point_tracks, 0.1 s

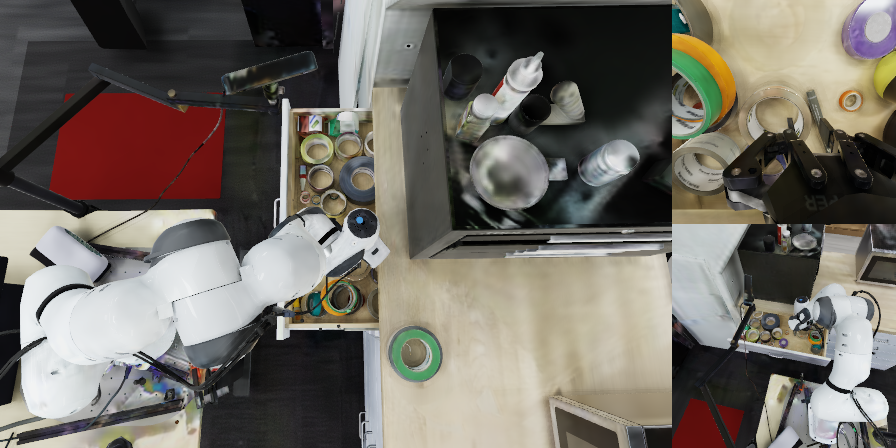R 57 76 1196, 0 23 97, 0 -97 23, 35. Camera 1091, 0 -22 -97
0: (356.8, 241.8, 1.079)
1: (354.8, 257.7, 1.190)
2: (354.6, 240.1, 1.203)

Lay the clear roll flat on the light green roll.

0: (357.1, 242.4, 1.090)
1: (355.2, 258.1, 1.201)
2: (355.0, 240.7, 1.213)
